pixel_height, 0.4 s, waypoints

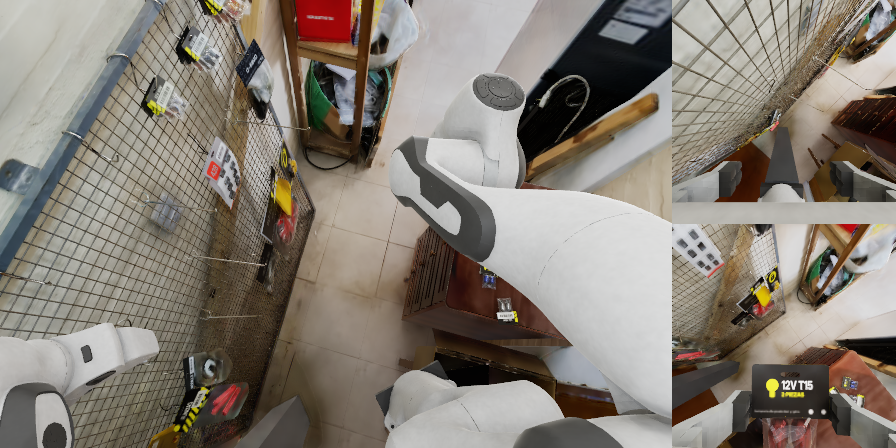R 196 664 332, -6 100 6, 80 1 60, 57. L -361 617 -44, 3 100 -4, 88 -1 47, 78. Camera 1108, 0 95 32, 100 0 0

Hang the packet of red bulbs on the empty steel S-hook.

R355168534508468507498
